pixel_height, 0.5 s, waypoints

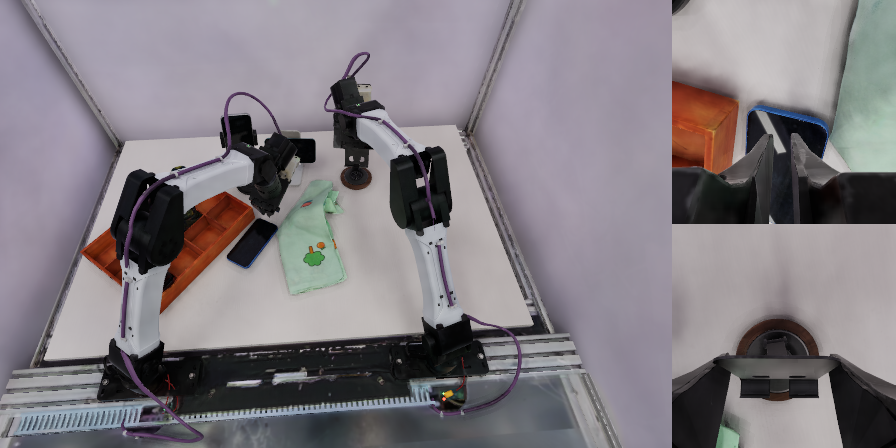R 58 716 776, 13 71 69, 99 -6 -13, 68. L -181 778 591, -5 92 38, 91 19 -35, 11. Camera 835, 0 82 58, 100 0 0

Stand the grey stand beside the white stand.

R354141130503498503518 L271212033501500500499
